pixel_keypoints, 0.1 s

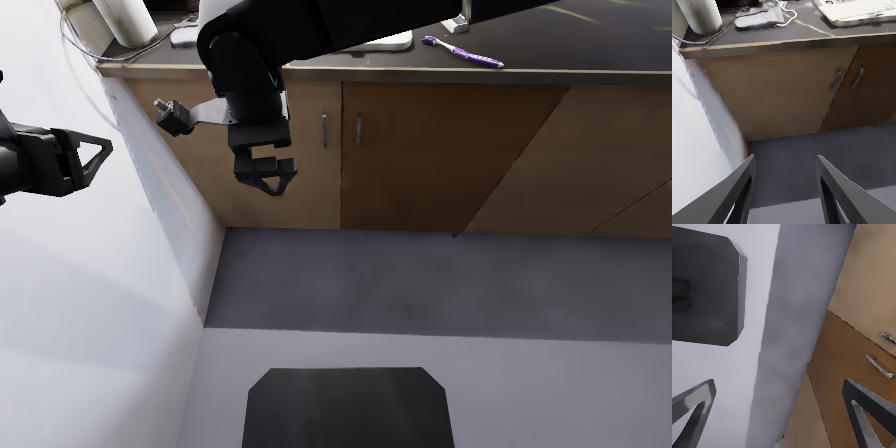R -87 -89 412, 1 46 89, -17 -88 45, 99. L -327 -104 391, 15 -45 88, 99 14 -10, 47. Base. Camera 407, -1 -50 -86

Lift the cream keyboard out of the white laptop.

R414291500 L145422500277386499228377500 B508499500
